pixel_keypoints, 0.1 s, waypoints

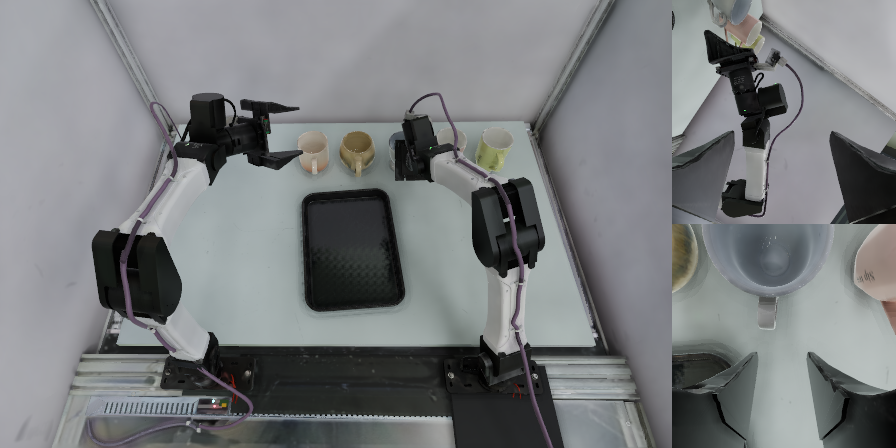R 199 -136 1090, 2 -18 98, 100 -3 -3, 46. L -89 -198 867, 72 -32 61, -6 -91 -41, 86. Camera 947, -2 -52 -86

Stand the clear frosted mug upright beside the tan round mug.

R592423436562418443604416441 L410377498456320499461400501
